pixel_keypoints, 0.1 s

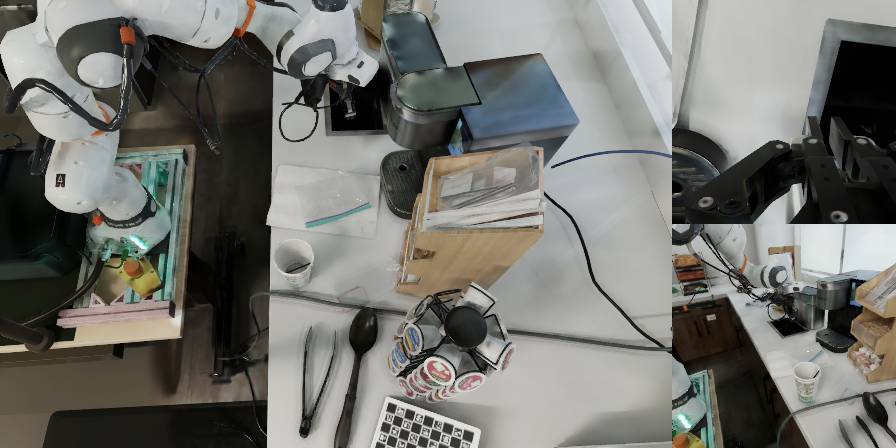R 36 -296 1154, 15 41 90, -16 -89 43, 14. Camera 1002, 0 -45 -89

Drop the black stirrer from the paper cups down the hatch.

R501295461509349467506337464
